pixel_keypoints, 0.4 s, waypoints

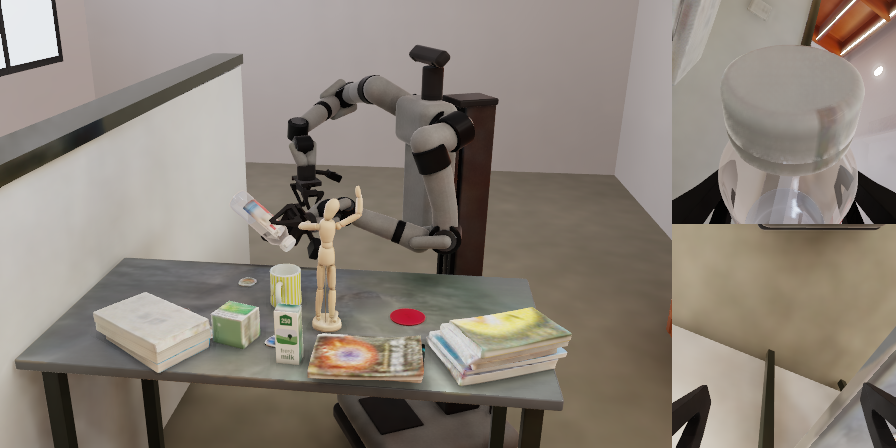R -89 -52 2138, 1 95 31, 35 29 -89, 89. L -168 14 1760, -73 13 -67, 41 -70 -59, 56. Camera 819, 0 -94 -34

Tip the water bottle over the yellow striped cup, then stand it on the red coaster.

L471500499439502504433516491
